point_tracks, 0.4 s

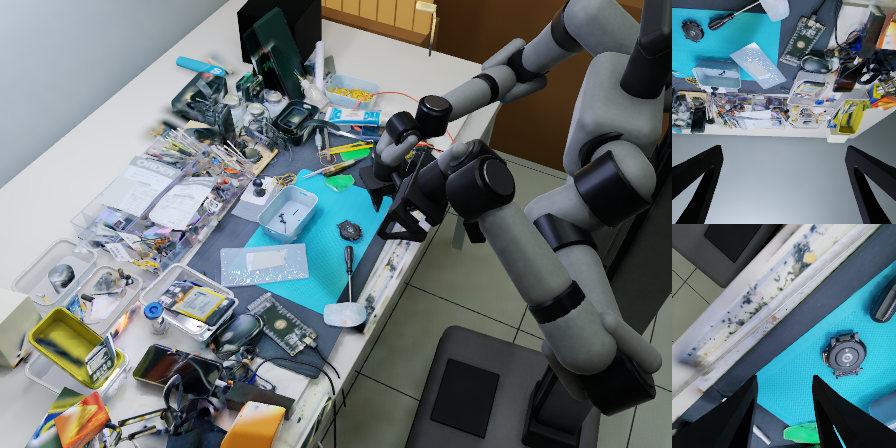R 103 -42 1348, 1 67 74, -93 28 -24, 39. L 88 -18 978, -54 40 74, -36 69 -63, 89. Camera 1068, 1 -66 -75
0: (388.4, 161.1, 1.260)
1: (398.6, 200.2, 1.356)
2: (372.6, 207.8, 1.341)
10: (447.7, 176.6, 0.889)
11: (383.1, 237.6, 0.943)
12: (405.0, 188.7, 1.012)

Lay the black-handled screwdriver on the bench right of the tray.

0: (374.6, 177.8, 1.237)
1: (385.7, 218.1, 1.330)
2: (357.5, 222.4, 1.321)
